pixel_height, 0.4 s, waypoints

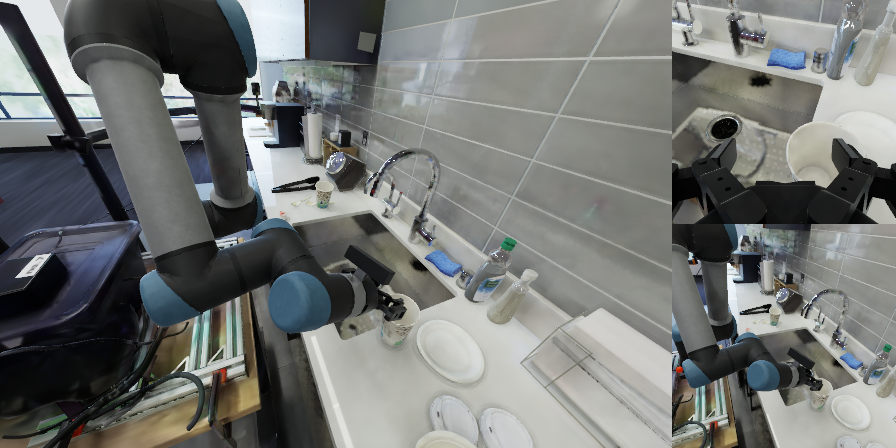R 132 414 344, 60 57 56, 68 0 -73, 85. Camera 565, 3 56 83, 100 -5 0

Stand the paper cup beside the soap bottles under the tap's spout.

R382316143500510500501
